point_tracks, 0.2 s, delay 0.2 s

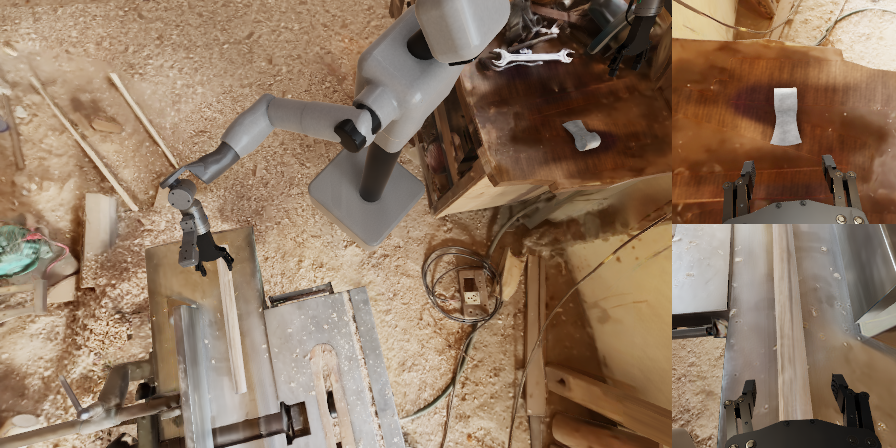R -358 138 976, 16 85 49, -98 20 -4, 72. L 830 -445 934, 17 73 66, -96 29 -7, 66. Camera 1079, 0 -22 -97
0: (202.6, 236.5, 0.917)
1: (232.1, 266.7, 0.978)
2: (201.8, 273.0, 0.975)
10: (643.7, 21.6, 0.854)
11: (611.2, 73.1, 0.931)
12: (638.0, 65.5, 0.937)

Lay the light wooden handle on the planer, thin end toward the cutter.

0: (196.6, 228.1, 0.887)
1: (227.2, 259.6, 0.950)
2: (195.6, 266.1, 0.945)
10: (643.6, 21.7, 0.854)
11: (611.1, 73.2, 0.931)
12: (638.1, 65.5, 0.937)
